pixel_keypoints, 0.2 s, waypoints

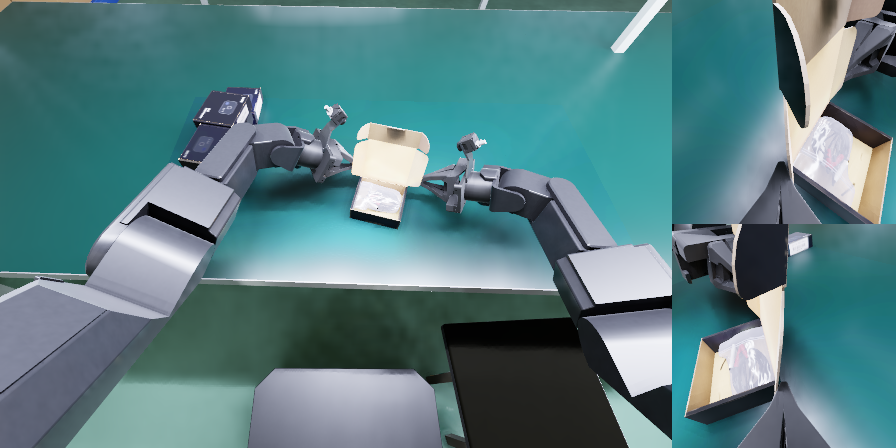R 183 -91 630, -83 -18 53, 51 -63 59, 0. L 36 -129 642, 84 10 54, 30 73 -61, 0. Base. Camera 561, 0 -50 -87

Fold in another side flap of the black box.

R648447494584440494588432494 L467393495518415495515407496 B500500500
